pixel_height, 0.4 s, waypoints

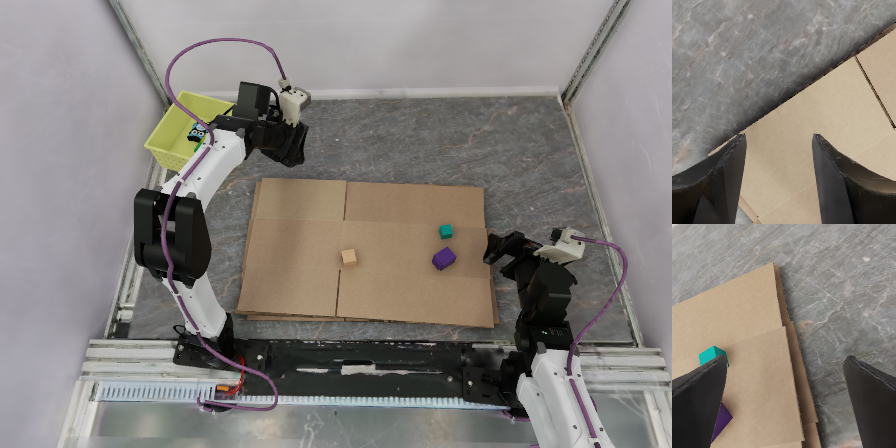R 335 860 403, 13 24 96, 90 38 -21, 85. L -134 826 629, 45 74 50, 78 -6 -62, 47. Camera 977, -4 88 47, 100 4 0

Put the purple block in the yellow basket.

R512244117500500500500 L345184140492510515501
